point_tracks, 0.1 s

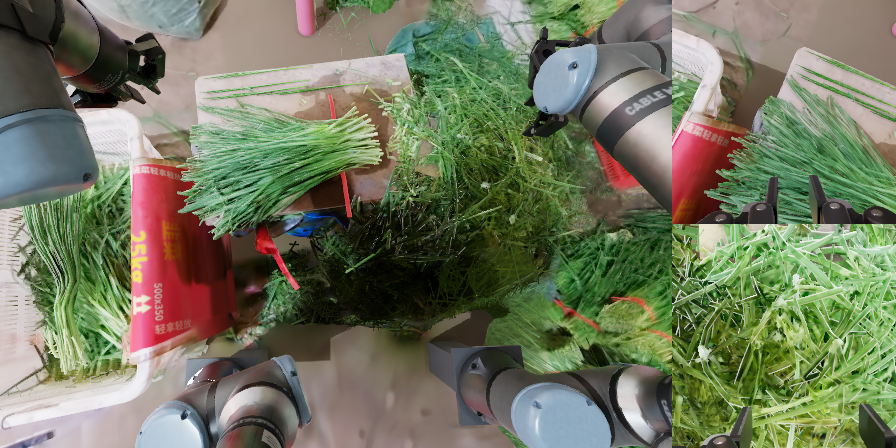R 427 -233 661, -3 21 98, 20 -96 22, 74. L -289 -201 448, -13 -13 98, 84 -54 4, 24. Camera 738, 2 -22 -98
0: (571.4, 82.2, 0.544)
1: (526.9, 137.8, 0.651)
2: (529.5, 100.7, 0.671)
10: (90.6, 56.8, 0.331)
11: (157.1, 82.9, 0.449)
12: (131.7, 98.1, 0.447)

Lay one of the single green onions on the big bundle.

0: (584.7, 71.7, 0.517)
1: (535.9, 134.5, 0.622)
2: (538.6, 90.3, 0.645)
10: (149.3, 21.1, 0.410)
11: (189.3, 56.0, 0.530)
12: (173.1, 74.7, 0.527)
